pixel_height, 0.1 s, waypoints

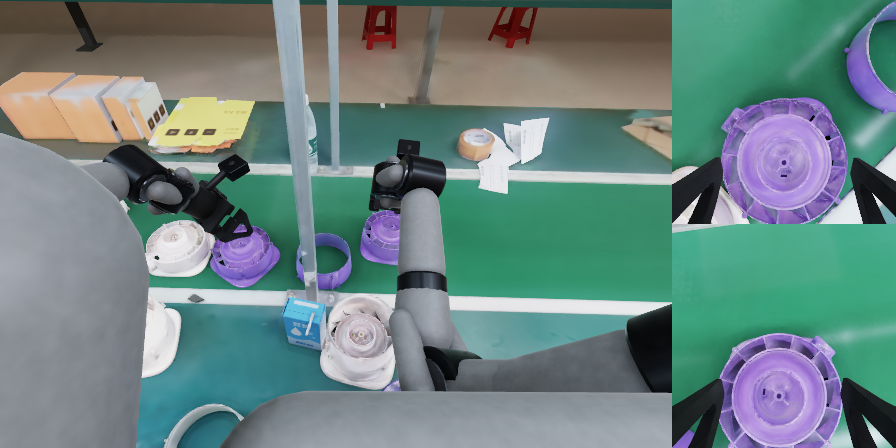R 138 492 537, 10 78 62, 98 1 -18, 75. L -205 494 480, 37 85 37, 71 0 -71, 82. Base. Camera 615, 0 72 69, 100 0 0

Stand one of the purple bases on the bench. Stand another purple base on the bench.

R395212098499500501499 L235231093500500501492 B500500500
